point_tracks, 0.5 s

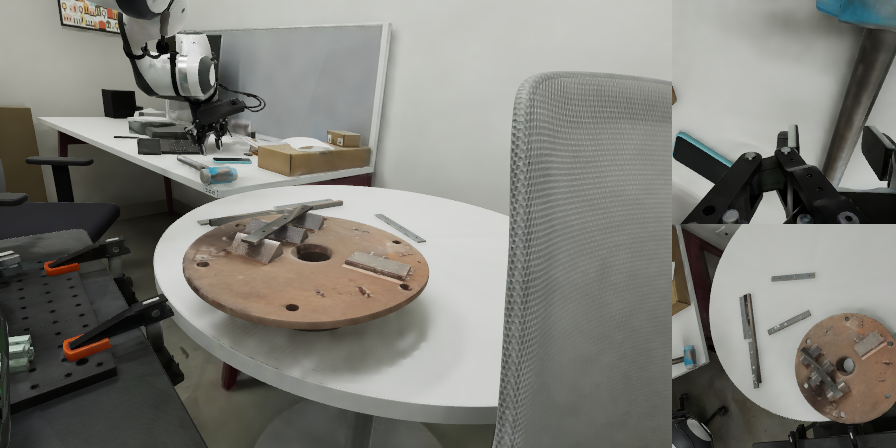R -393 -234 1176, -7 74 67, -69 46 -57, 47. Camera 298, 9 -94 -34
0: (204.6, 113.7, 1.095)
1: (220.2, 145.9, 1.195)
2: (201.6, 153.1, 1.157)

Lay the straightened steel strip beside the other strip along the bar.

0: (208.4, 90.8, 0.953)
1: (226.6, 133.3, 1.039)
2: (202.7, 137.6, 1.008)
